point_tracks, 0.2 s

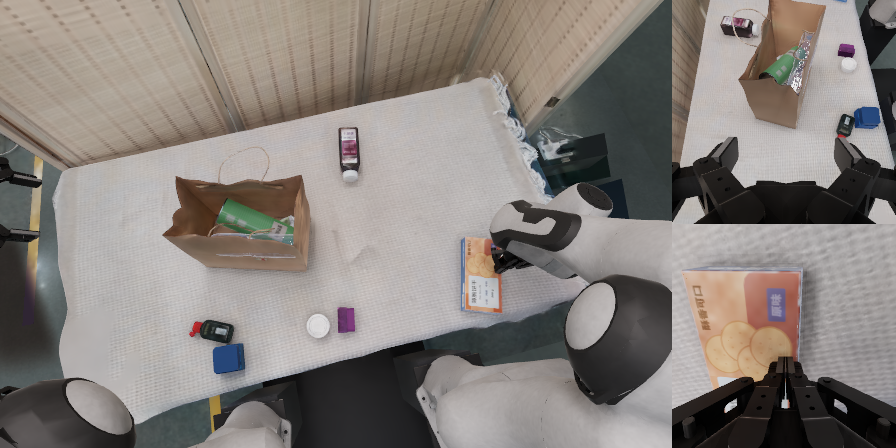R 425 112 963, -15 50 85, 99 14 9, 1. L -488 -25 605, 56 14 82, 21 93 -31, 85. Camera 1008, 0 -31 -95
0: (528.3, 246.6, 0.861)
1: (497.1, 266.9, 0.962)
2: (504.9, 268.0, 0.964)
10: (-73.3, 193.2, 0.506)
11: (33.5, 239.2, 0.588)
12: (35.7, 179.7, 0.621)

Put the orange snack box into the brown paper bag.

0: (537.2, 248.1, 0.863)
1: (504.0, 268.5, 0.963)
2: (511.3, 269.6, 0.965)
10: (-73.3, 193.3, 0.506)
11: (33.5, 239.2, 0.588)
12: (35.7, 179.7, 0.620)
